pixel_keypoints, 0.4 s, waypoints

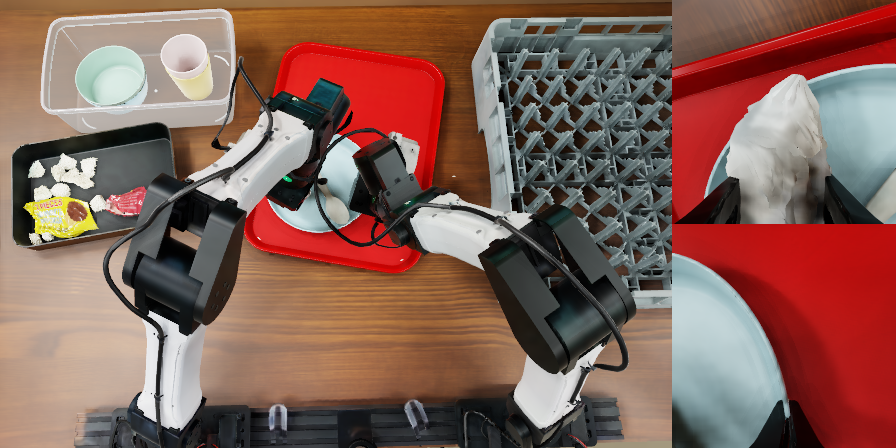R 59 -60 961, -18 -23 95, 93 27 25, 3. L -81 -55 931, -20 27 94, 43 -84 33, 38. Camera 914, 0 -32 -95

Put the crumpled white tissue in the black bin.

R554468500530445501540449499 L449390460450408465434449469
